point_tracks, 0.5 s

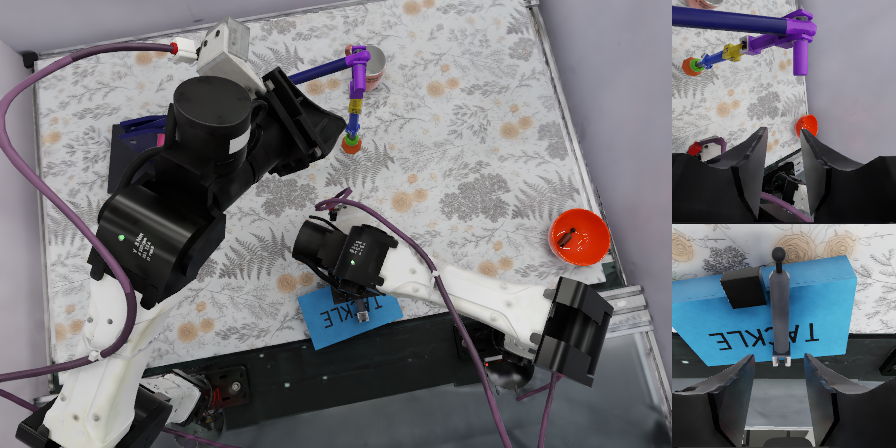R 40 119 780, -1 18 98, 98 -19 4, 41. L -12 -119 517, 48 -62 62, 70 -14 -70, 28. Camera 883, 0 -18 -98
0: (362.4, 288.6, 0.662)
1: (341.3, 294.1, 0.779)
2: (374.7, 287.3, 0.781)
10: (266.7, 180.2, 0.443)
11: (339.9, 117.4, 0.500)
12: (312.1, 129.6, 0.534)

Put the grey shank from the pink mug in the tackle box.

0: (361.0, 288.3, 0.669)
1: (339.4, 293.9, 0.786)
2: (372.2, 287.1, 0.789)
10: (266.9, 180.1, 0.443)
11: (340.0, 117.3, 0.501)
12: (312.2, 129.6, 0.534)
